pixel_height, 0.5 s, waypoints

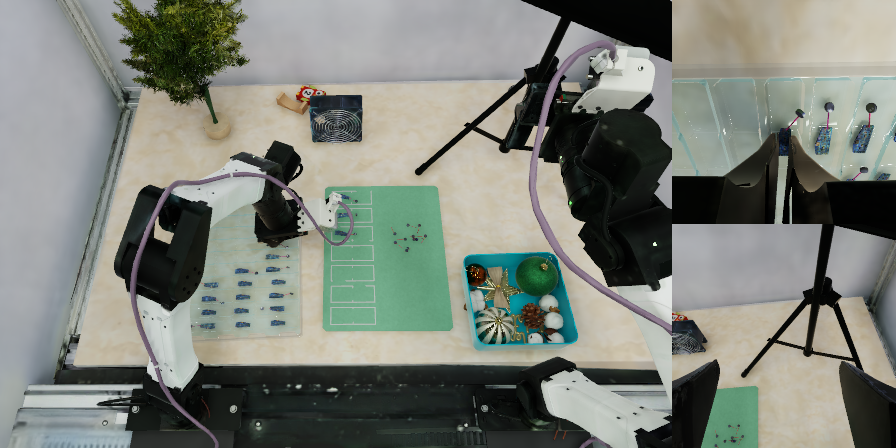R 282 535 469, 7 11 99, 100 4 -8, 86. L -146 940 486, 20 98 0, 4 -1 -100, 9. Camera 959, -2 87 49, 100 2 0

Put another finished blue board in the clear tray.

R555110424500500500500 L276237032500500500515
